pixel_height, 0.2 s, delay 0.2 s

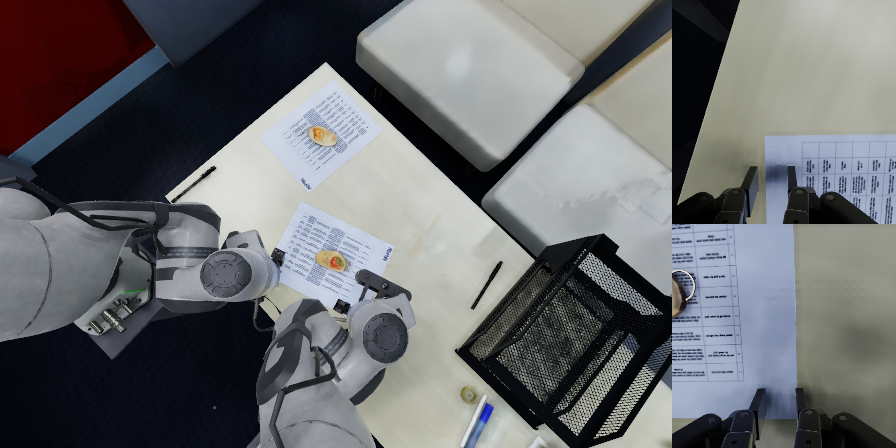R 56 838 -69, -3 100 2, 89 4 -45, 28. L -157 825 23, 1 100 3, 45 -3 89, 28. Camera 852, 0 98 19, 100 0 0

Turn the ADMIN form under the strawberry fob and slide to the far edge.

R358314014 L274276017500500500499
